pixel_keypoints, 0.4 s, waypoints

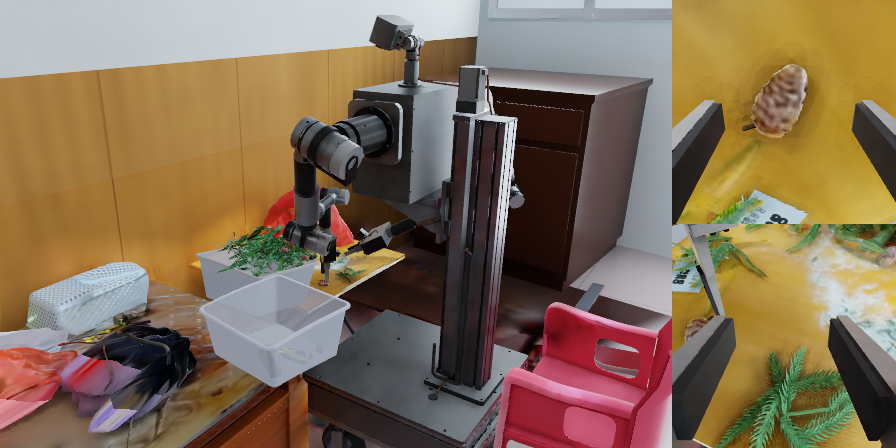R 50 96 2132, -83 39 40, 27 -33 90, 37. L -39 176 2097, 0 94 34, 24 33 -91, 52. Camera 896, 0 -94 -34

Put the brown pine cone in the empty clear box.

R542521499512544501515536497 L487529502490583500485569505
